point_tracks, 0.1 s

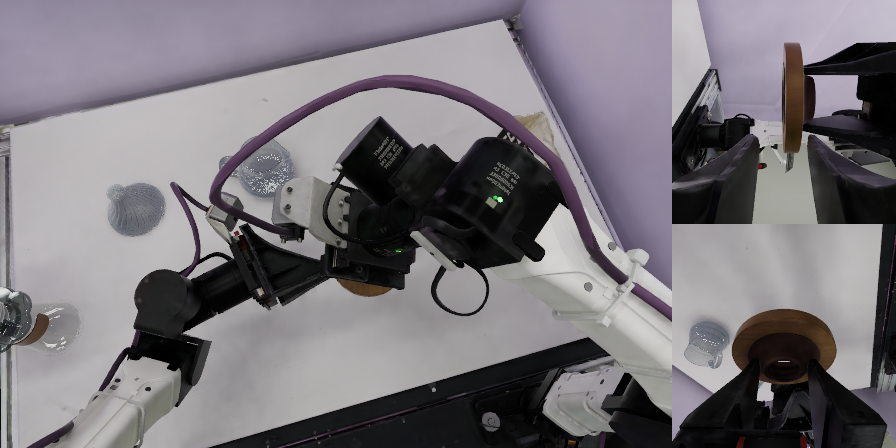R 37 36 538, -45 25 86, -7 95 -31, 45. L -23 57 565, 88 -45 14, -2 -35 -94, 34. Camera 781, 0 -32 -95
0: (425.1, 230.6, 0.435)
1: (366.5, 228.2, 0.548)
2: (363.9, 278.8, 0.528)
10: (235.0, 310.8, 0.548)
11: (317.4, 262.0, 0.540)
12: (320.0, 272.4, 0.590)

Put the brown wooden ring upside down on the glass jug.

0: (425.1, 230.6, 0.435)
1: (365.7, 245.4, 0.541)
2: (364.8, 260.9, 0.535)
10: (242.9, 309.2, 0.547)
11: (324.9, 259.7, 0.536)
12: (327.2, 269.2, 0.588)
